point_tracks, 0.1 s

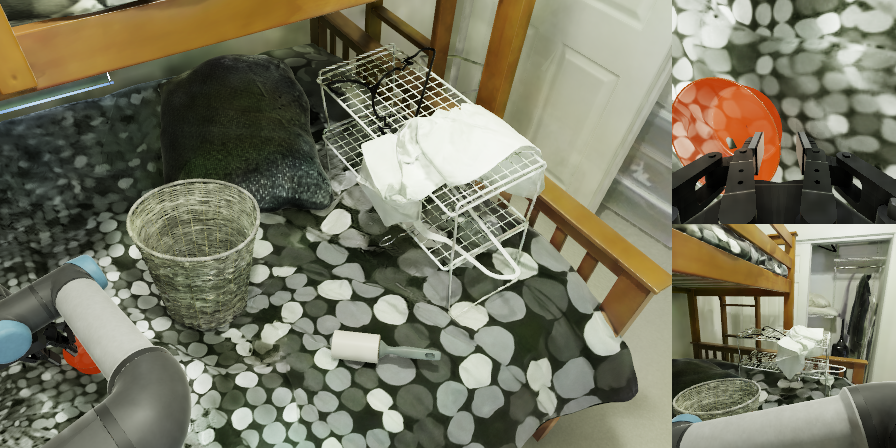R -585 277 1135, 21 60 77, -88 46 -11, 30. Camera 1106, 0 -67 -74
0: (25.3, 328.3, 1.042)
1: (73.7, 347.7, 1.137)
2: (51.6, 359.1, 1.132)

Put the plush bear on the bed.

0: (22.4, 323.3, 1.027)
1: (71.3, 343.5, 1.123)
2: (48.7, 355.2, 1.117)
